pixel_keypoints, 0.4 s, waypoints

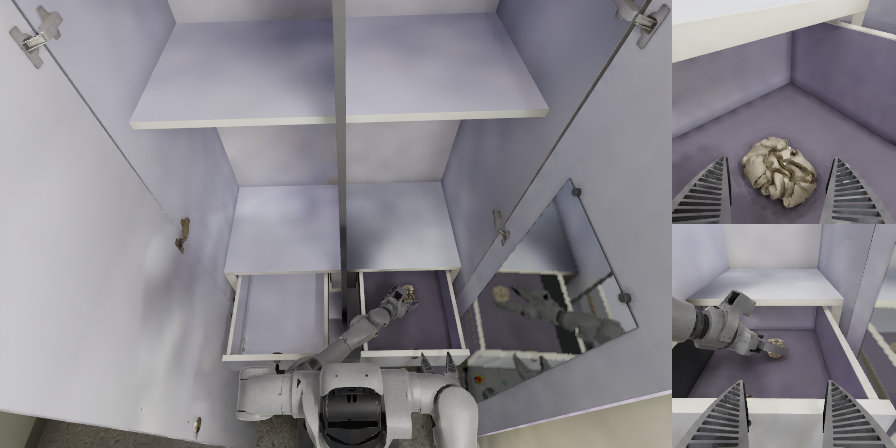R 359 478 1285, 0 -46 89, 100 -3 -2, 83. L 320 316 1596, 54 -15 83, 75 53 -39, 107. Camera 1375, -3 -57 -82

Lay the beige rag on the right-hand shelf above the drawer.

R607740500582697500614696500 L555621418582621419554590425
